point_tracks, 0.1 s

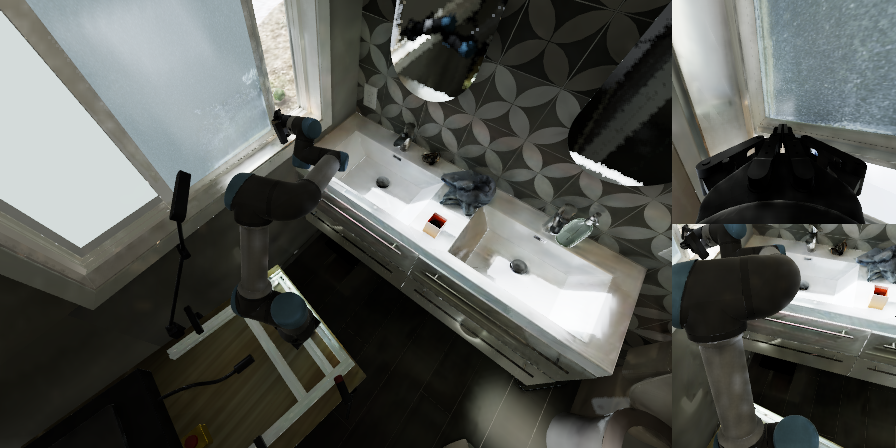R -270 -454 1318, -64 -32 70, -30 -73 -61, 1. Camera 1109, -1 -53 -85
0: (289.5, 124.5, 1.234)
1: (276.4, 124.4, 1.325)
2: (274.3, 119.9, 1.312)

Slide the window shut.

0: (293.0, 122.5, 1.242)
1: (279.7, 122.3, 1.333)
2: (277.9, 118.1, 1.320)
